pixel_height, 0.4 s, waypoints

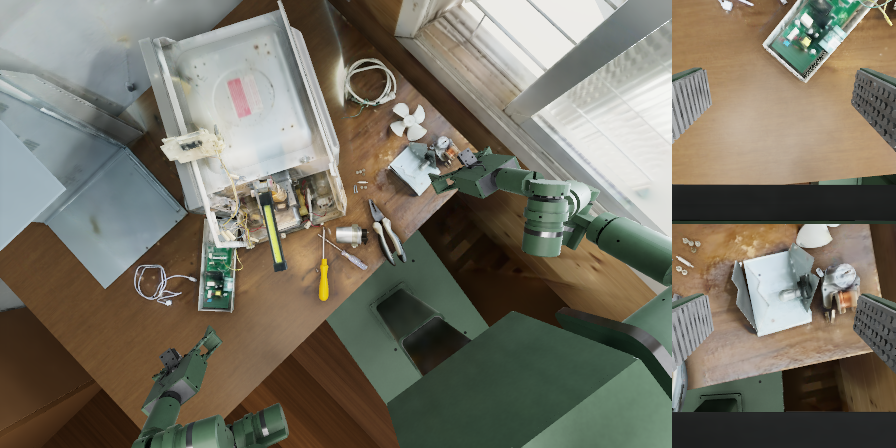R 276 880 190, -18 94 30, 85 -1 53, 85. L -324 843 -226, -18 96 21, 79 1 61, 85. Camera 1083, 0 100 6, 100 0 0

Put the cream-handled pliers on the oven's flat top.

R403203105508507503500
